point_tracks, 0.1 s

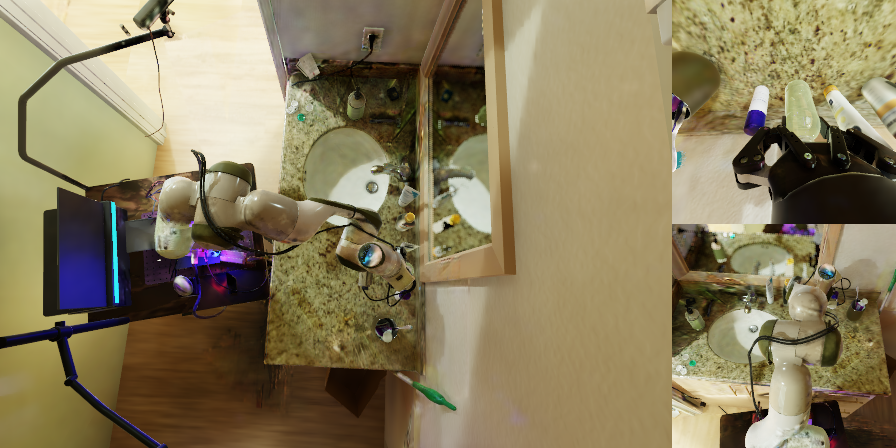R 240 163 1194, 43 23 87, 15 -97 19, 58. Camera 1311, 0 -19 -98
0: (394.7, 266.1, 1.089)
1: (403.2, 281.6, 1.186)
2: (405.6, 259.4, 1.201)

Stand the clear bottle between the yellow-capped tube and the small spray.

0: (394.8, 266.1, 1.088)
1: (403.1, 283.8, 1.183)
2: (405.9, 257.3, 1.201)
